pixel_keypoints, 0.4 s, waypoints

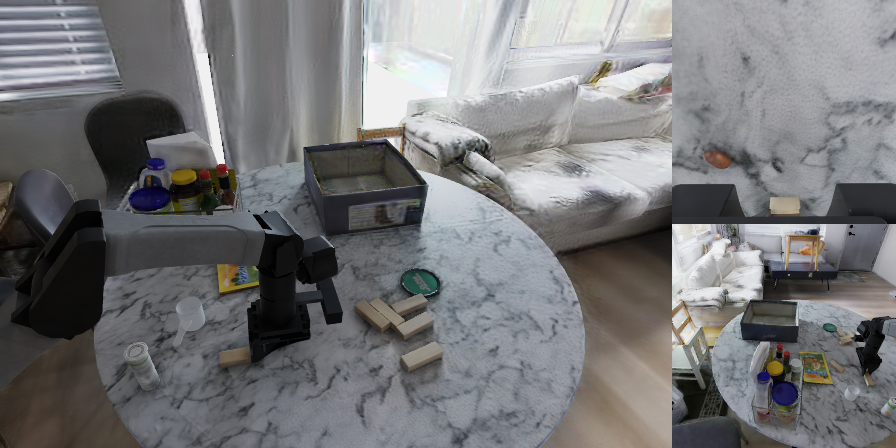R -145 226 668, -7 83 56, 23 56 -80, 19. Camera 583, 1 -82 -58

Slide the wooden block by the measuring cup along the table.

R415617502418664521420715481
